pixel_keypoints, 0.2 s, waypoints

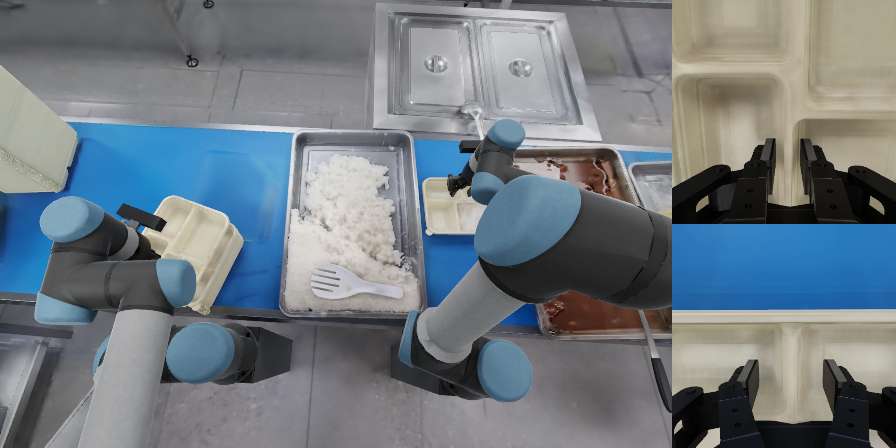R 389 -99 1021, -1 38 93, 100 0 1, 45. L -422 97 787, -1 37 93, 93 33 -12, 17. Camera 944, 1 -37 -93

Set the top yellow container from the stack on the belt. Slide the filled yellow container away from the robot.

R644415477616446480639446480 L296538500328562501321558498
